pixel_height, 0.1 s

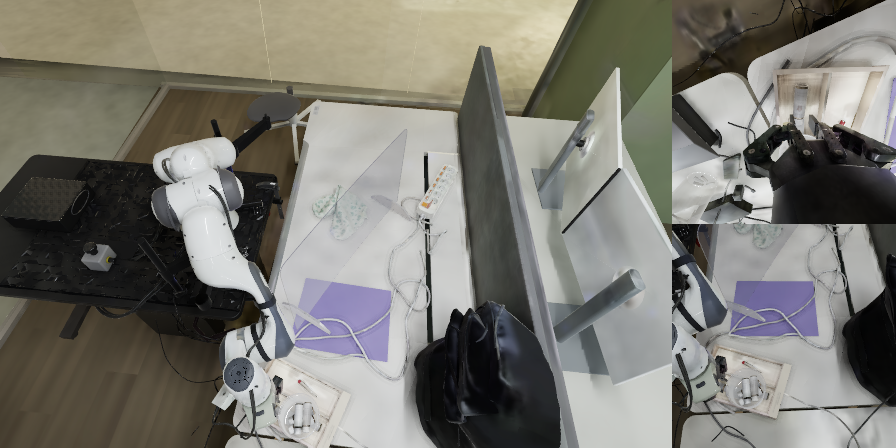R -186 1214 209, 9 100 -2, 45 -2 89, 31. Camera 1266, 0 81 58, 100 0 0

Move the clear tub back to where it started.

R272406062498498499501
